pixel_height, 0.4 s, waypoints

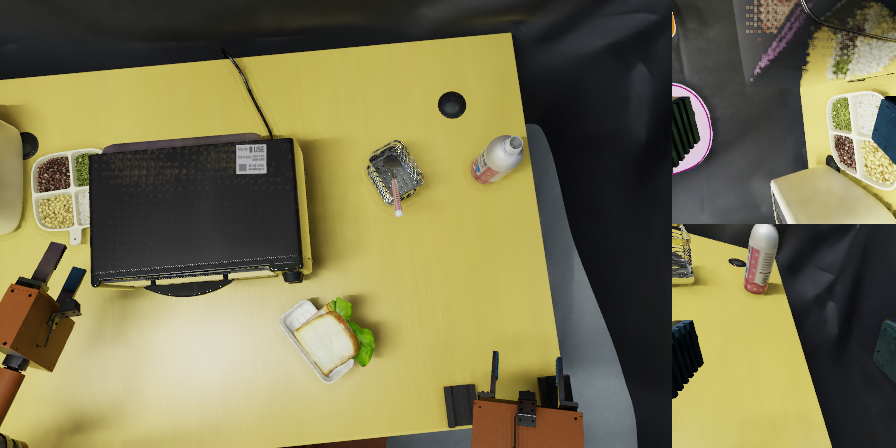R 309 910 -101, 18 35 92, 95 -31 -6, 88. L -443 892 61, 22 34 91, -9 94 -33, 88. Camera 1100, 0 99 14, 100 0 0

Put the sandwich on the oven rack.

R520359195509495489500 L058280218500500500489
